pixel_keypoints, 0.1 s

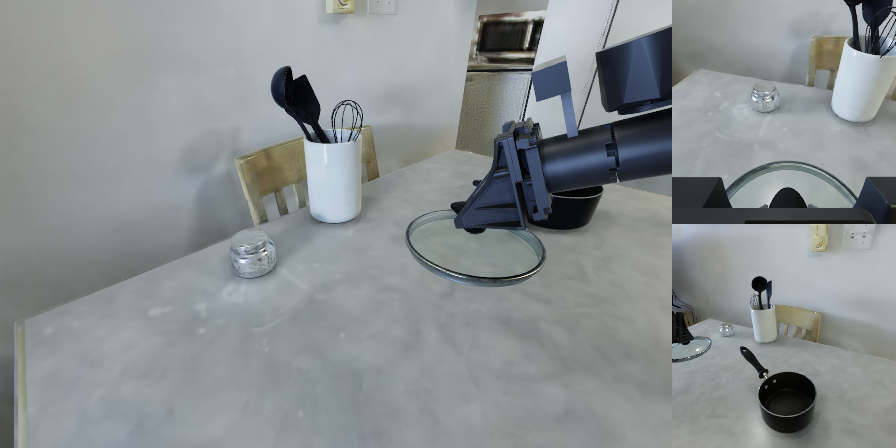R 165 -9 407, -78 13 62, 51 -44 74, 32. Camera 360, -4 -87 -50

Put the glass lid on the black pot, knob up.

R757411542639442579644435517
